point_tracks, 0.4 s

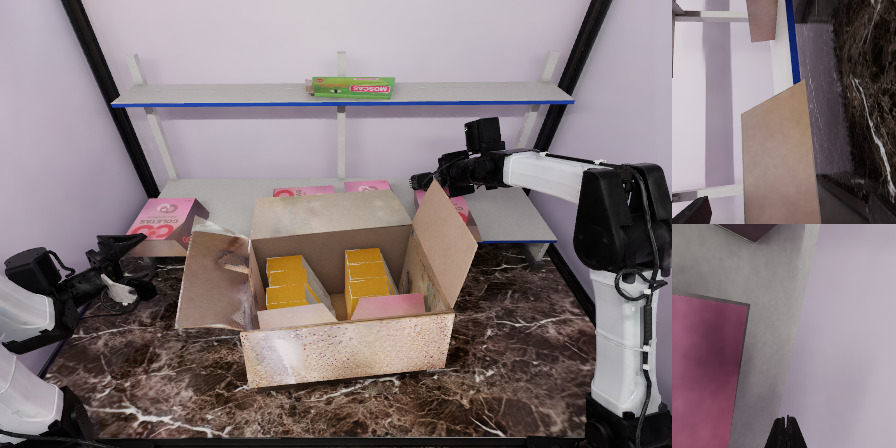R 263 -119 900, -26 -3 96, -20 -98 -8, 0. L -401 68 743, 57 -42 71, -6 83 55, 90. Camera 653, -1 -76 -65
0: (468.5, 172.0, 0.785)
1: (439.7, 181.1, 0.901)
2: (438.4, 173.4, 0.899)
10: (84.0, 287.8, 0.658)
11: (151.1, 276.1, 0.773)
12: (138.6, 234.9, 0.713)

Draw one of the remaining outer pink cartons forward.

0: (468.5, 181.1, 0.786)
1: (440.0, 191.4, 0.902)
2: (438.3, 183.8, 0.901)
10: (100.1, 272.1, 0.682)
11: (162.1, 258.6, 0.795)
12: (149.3, 220.7, 0.733)
